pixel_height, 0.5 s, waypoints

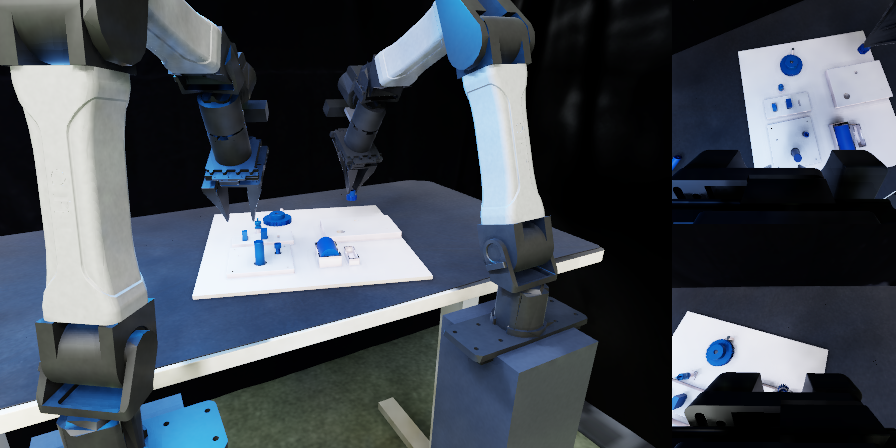R 34 261 923, -26 82 51, 91 3 42, 12. L -158 238 688, 2 88 48, 100 -1 -3, 40. Camera 344, 0 35 94, 100 1 0

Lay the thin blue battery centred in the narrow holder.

R285182088505473498488 L139224098503542501501
